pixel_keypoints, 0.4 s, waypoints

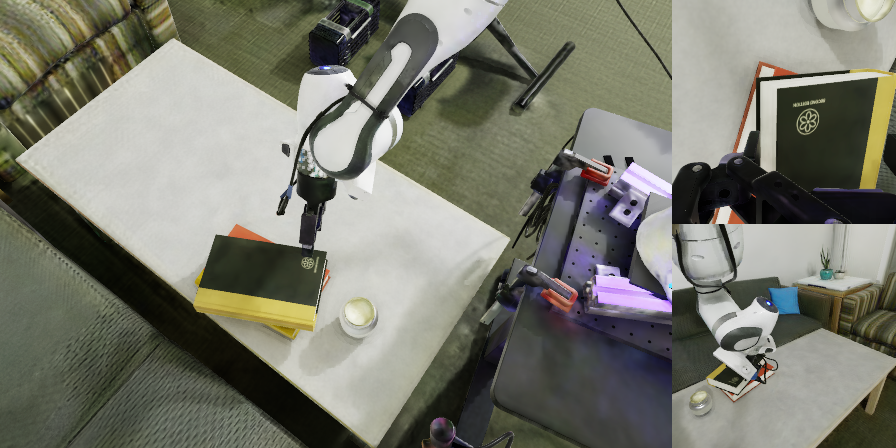R -48 39 968, -9 84 54, -14 53 -84, 89. Camera 1007, 0 -47 -88

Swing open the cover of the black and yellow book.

R475458504478514503467560502
